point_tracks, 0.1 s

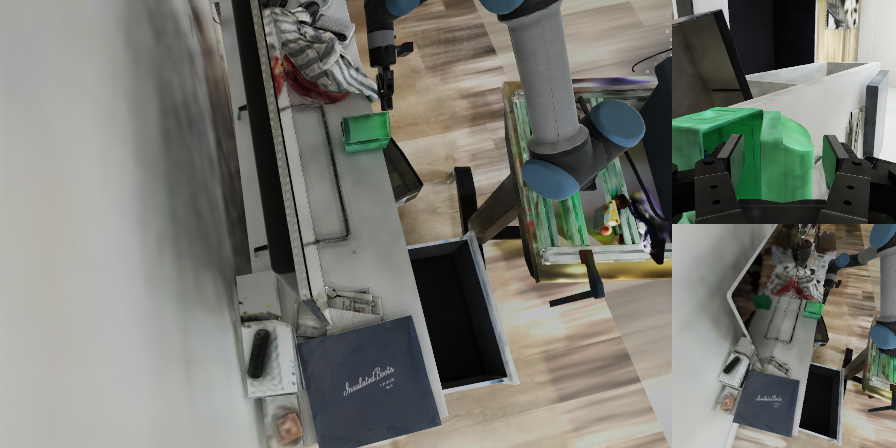R 147 -346 1179, 12 96 25, 8 24 -97, 48. Camera 1615, 1 -32 -95
0: (382.9, 61.2, 1.149)
1: (384.4, 105.4, 1.212)
2: (389.2, 104.4, 1.146)

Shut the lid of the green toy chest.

0: (381.0, 53.2, 1.109)
1: (381.3, 96.8, 1.189)
2: (385.9, 100.0, 1.132)
